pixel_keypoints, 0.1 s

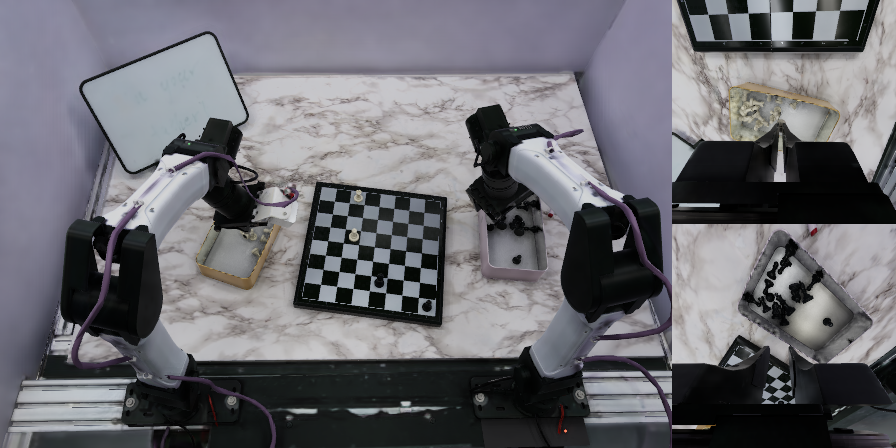R 297 -25 1009, 33 27 91, 52 75 -41, 32. L -167 5 986, 41 41 81, -12 91 -40, 7. Camera 953, 1 -48 -88

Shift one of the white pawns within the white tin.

R646446496645459496662494492 L369468501410506508410492504
